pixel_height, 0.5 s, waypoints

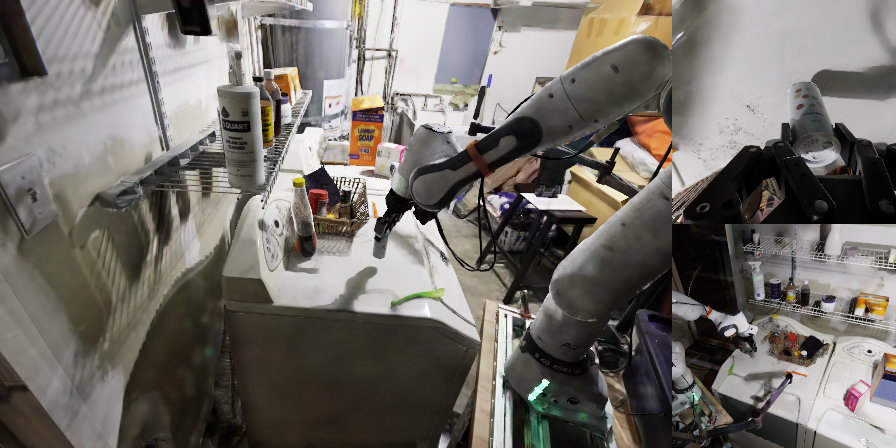R 164 517 782, -20 96 17, -61 1 -79, 41. Camera 630, 3 53 85, 100 -6 0

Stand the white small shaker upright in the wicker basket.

R388218174499500500460
